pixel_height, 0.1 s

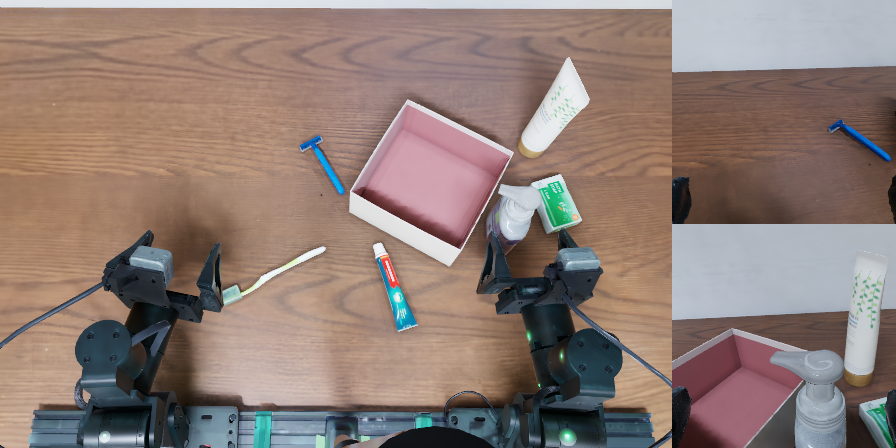R 254 708 223, -9 8 99, 99 11 8, 94. L -204 722 219, 21 17 96, 98 -7 -20, 94. Camera 895, 0 94 33, 100 0 0

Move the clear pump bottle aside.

R530242186497500498500
